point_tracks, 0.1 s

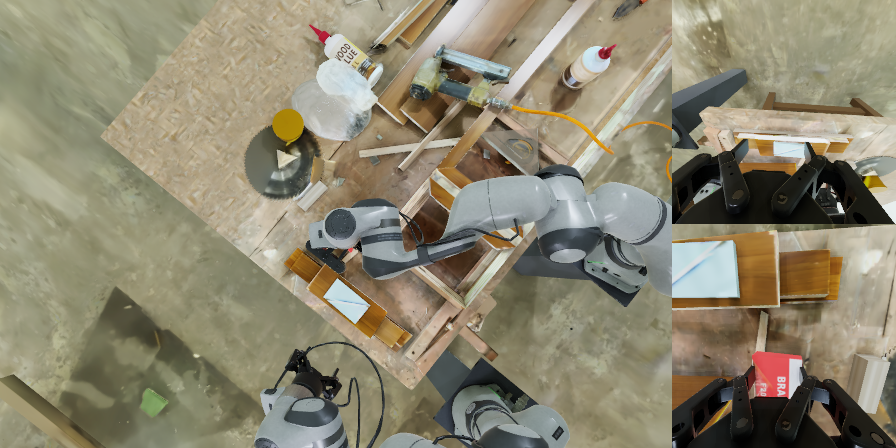R 31 39 1442, 5 11 99, -78 -62 11, 68. L -36 359 1322, 27 -28 92, -79 -61 4, 88. Camera 1494, 0 -7 -100
0: (345.8, 233.8, 1.323)
1: (358.9, 247.2, 1.438)
2: (335.0, 228.3, 1.447)
10: (307.6, 386.3, 1.212)
11: (306.2, 347.1, 1.324)
12: (338.5, 372.5, 1.320)

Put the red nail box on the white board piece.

0: (341.0, 247.2, 1.286)
1: (349.3, 255.7, 1.402)
2: (336.3, 244.7, 1.408)
10: (307.7, 386.3, 1.212)
11: (306.1, 347.1, 1.324)
12: (338.5, 372.6, 1.320)
